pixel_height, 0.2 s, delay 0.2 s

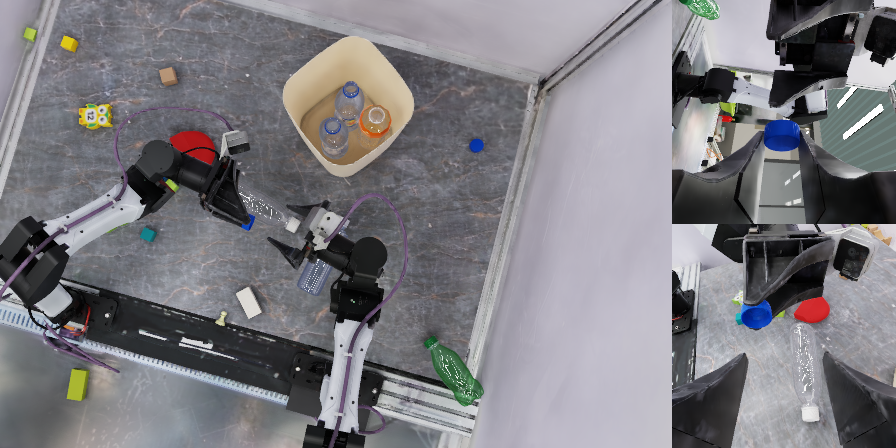R -100 1132 72, -87 7 49, 50 15 85, 67. L -166 1133 83, 91 -2 -41, 6 -98 18, 29. Camera 1382, 0 100 6, 100 0 0

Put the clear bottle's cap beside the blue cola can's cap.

R280233240500494501499 L252222234500502496471
